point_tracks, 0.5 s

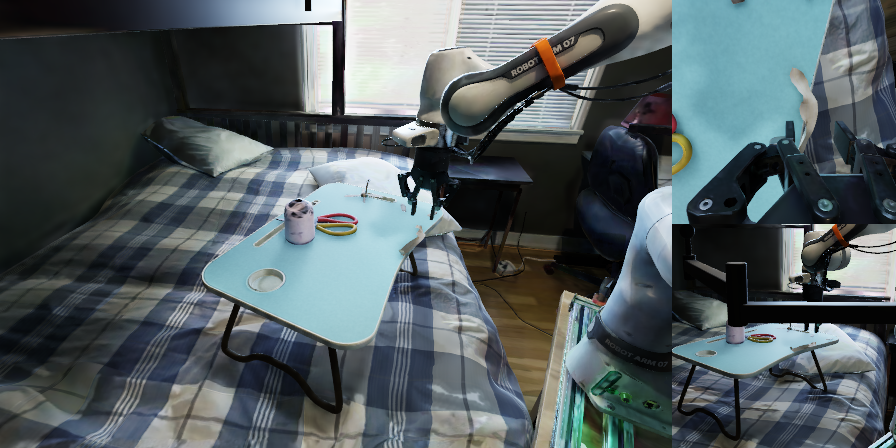R 205 -27 806, -2 86 50, 89 24 -39, 41. Camera 734, 0 -85 -52
0: (430.9, 164.1, 0.746)
1: (410.3, 209.5, 0.818)
2: (435.8, 215.5, 0.794)

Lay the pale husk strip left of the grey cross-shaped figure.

0: (434.6, 172.2, 0.752)
1: (409.2, 214.3, 0.827)
2: (436.1, 222.8, 0.804)
